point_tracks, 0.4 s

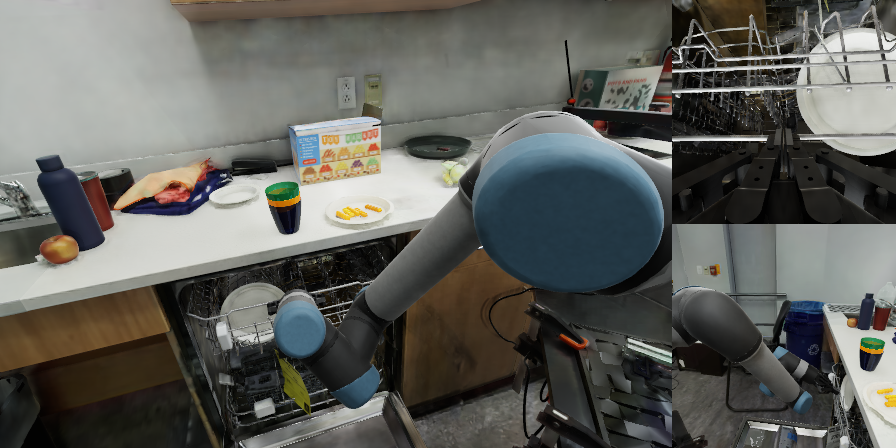R -93 175 767, -13 6 99, -98 15 -14, 1. Camera 366, -7 -89 -45
0: (297.2, 308.7, 0.648)
1: (300.8, 298.1, 0.769)
2: (291.7, 299.7, 0.766)

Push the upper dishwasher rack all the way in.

0: (295.6, 301.9, 0.669)
1: (299.1, 292.2, 0.789)
2: (290.6, 293.7, 0.786)
